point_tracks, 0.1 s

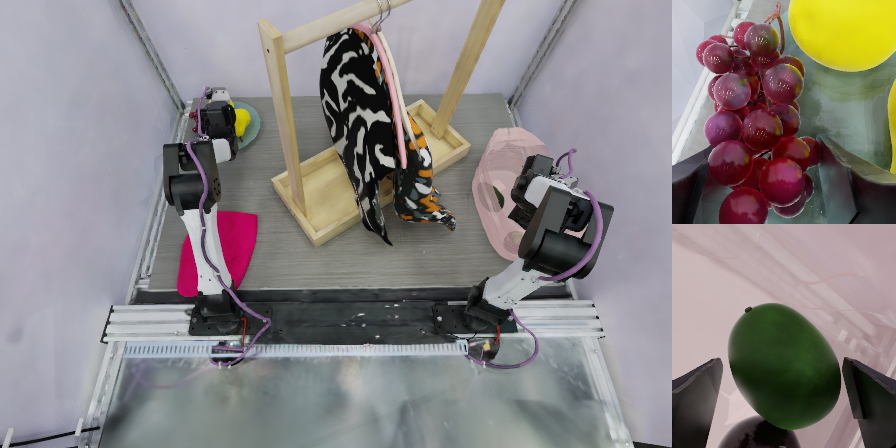R 556 20 950, 71 34 62, 48 42 -77, 86. L -394 -302 1119, -47 -53 71, 88 -18 45, 53. Camera 902, -1 -46 -89
0: (525.3, 215.8, 0.875)
1: (524.2, 223.1, 0.990)
2: (560.7, 240.3, 0.909)
10: (221.4, 143.1, 1.035)
11: (224.0, 128.6, 1.136)
12: (200.5, 129.9, 1.103)

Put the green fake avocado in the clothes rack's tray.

0: (525.7, 215.9, 0.874)
1: (530.6, 226.2, 0.975)
2: (553.4, 236.8, 0.925)
10: (221.3, 143.2, 1.035)
11: (226.3, 128.5, 1.139)
12: (197.8, 130.0, 1.099)
